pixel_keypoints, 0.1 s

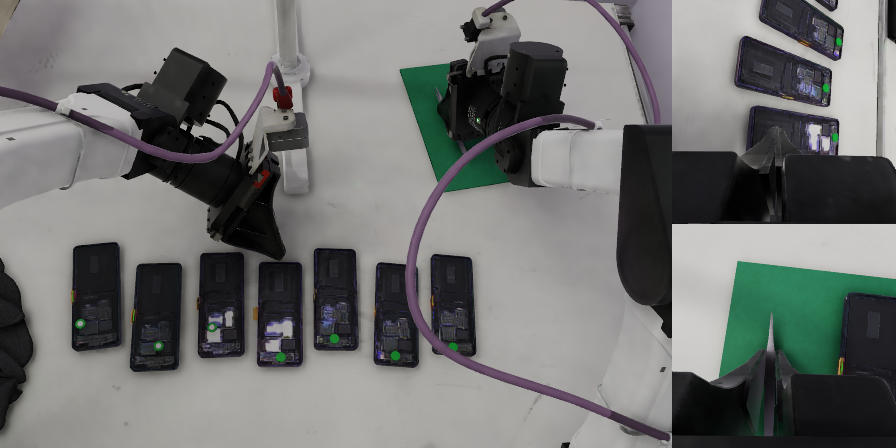R 157 -167 884, -34 -50 79, 94 -24 25, 8. L -67 25 722, 79 45 41, 15 51 -85, 0. Camera 722, 11 -44 -89

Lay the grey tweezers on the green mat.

R656374500605325501617321499
